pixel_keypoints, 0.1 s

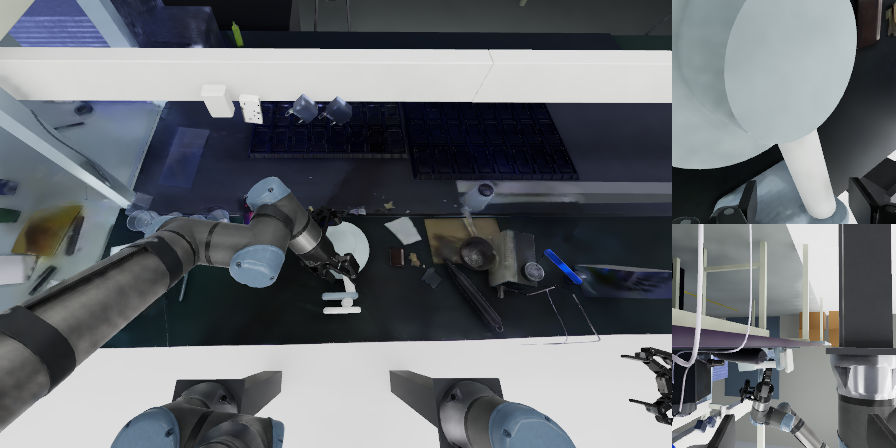R 667 352 612, -96 -12 26, -22 89 -40, 88. L 19 141 677, 48 64 60, 82 -9 -56, 65. Camera 746, 1 -42 -91

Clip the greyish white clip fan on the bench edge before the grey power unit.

R853751500784691500794769500 L489553526526593528500590520
